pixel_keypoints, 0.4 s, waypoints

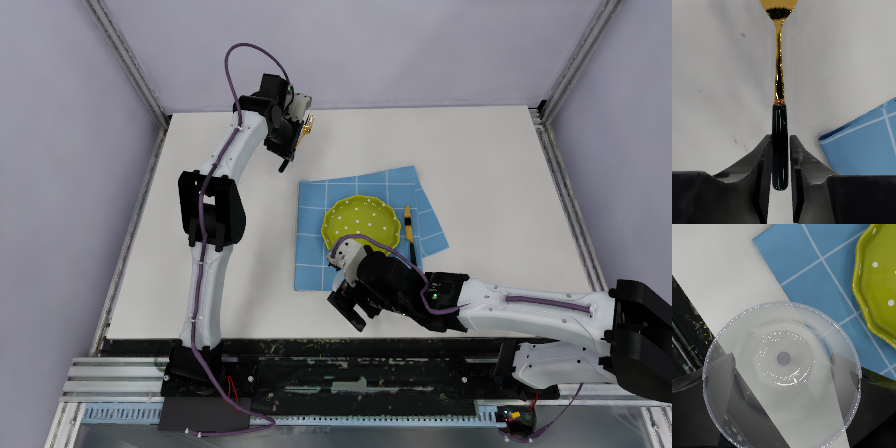R 34 144 791, -60 -2 80, 55 -73 40, 81. L -127 -186 1023, 22 5 97, 90 37 -22, 13. Camera 860, -3 -50 -87

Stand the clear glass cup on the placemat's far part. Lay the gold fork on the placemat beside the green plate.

R562600517510608521534560513 L438396476458413481451410478
